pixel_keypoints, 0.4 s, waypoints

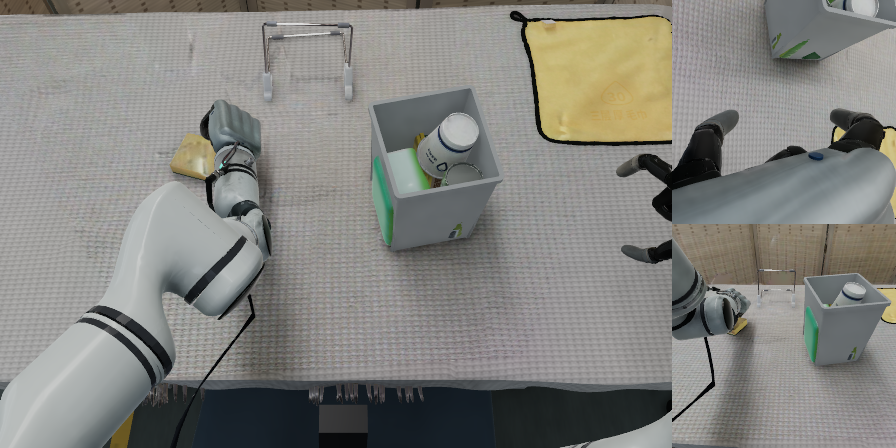R 350 -15 716, -47 3 88, -4 -100 2, 80, tips 15 75 142, 10 147 155, -3 82 89, -22 83 86, -36 84 76. L -177 -103 975, -33 37 87, 16 -88 44, 60, tips -4 82 135, 11 133 148, 17 78 85, 32 81 77, 49 80 70. Camera 849, -2 -45 -89

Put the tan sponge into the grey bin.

R880472500794547500790415500i500499500r500500500l500500500 L406349500395384495388429505
